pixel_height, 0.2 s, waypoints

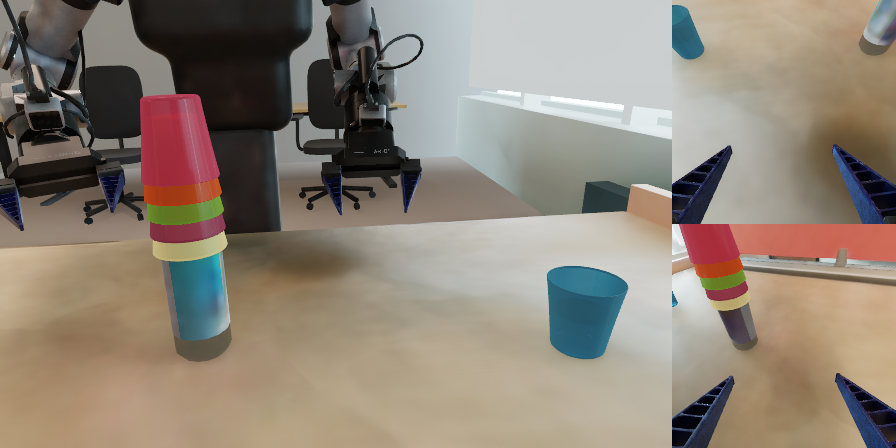R -358 170 592, 51 34 -79, -85 4 -53, 103. L 53 218 738, -2 61 -80, -100 1 3, 103. Camera 311, -1 31 95, 100 3 0

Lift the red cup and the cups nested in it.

R112193173487486492500
